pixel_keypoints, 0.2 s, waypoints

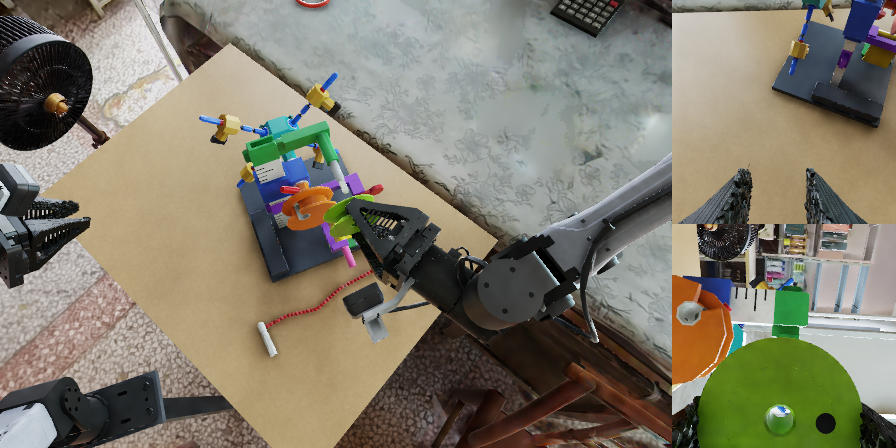R 26 -6 501, -78 -58 26, -6 -34 -94, 65. L -324 -9 516, 58 -29 76, 70 66 -28, 29. Camera 709, -2 -37 -93

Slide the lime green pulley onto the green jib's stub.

R606575491521500481524461491 L127539500251511499228469501
